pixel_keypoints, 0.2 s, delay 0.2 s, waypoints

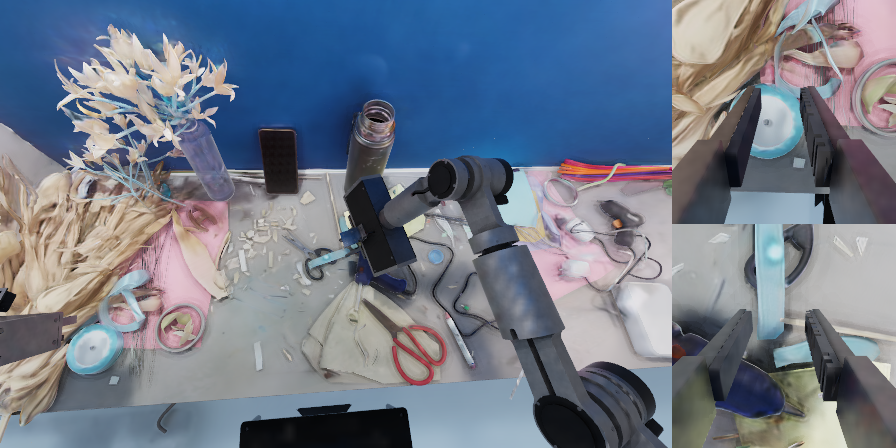R 23 49 621, -36 33 87, -34 -92 21, 29. L -423 148 439, -9 16 98, 99 -5 10, 21. Camera 622, 6 -44 -90

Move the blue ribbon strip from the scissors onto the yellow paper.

R536509503515554501506518503 L138673500237643499212647501
